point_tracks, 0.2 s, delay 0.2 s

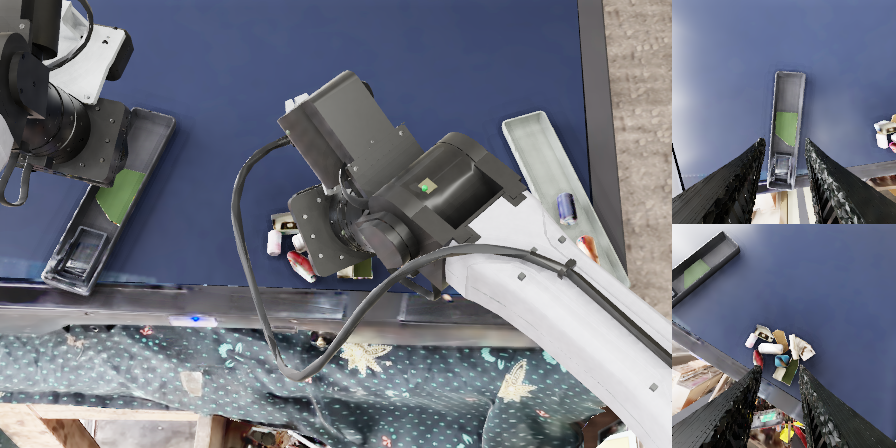R 3 -7 880, -22 1 98, 90 -37 20, 40. L -212 -63 916, 13 13 98, 96 22 -15, 45. Camera 940, -5 -50 -87
0: (376.0, 214.1, 0.763)
1: (307.5, 229.6, 0.874)
2: (371.9, 203.0, 0.886)
10: (40.3, 120.7, 0.798)
11: (129.9, 159.9, 0.911)
12: (61.8, 144.8, 0.921)

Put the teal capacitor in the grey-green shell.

0: (364.8, 228.4, 0.796)
1: (309.7, 249.3, 0.910)
2: (370.3, 225.3, 0.919)
10: (40.2, 120.8, 0.797)
11: (130.2, 159.3, 0.910)
12: (62.0, 144.2, 0.920)
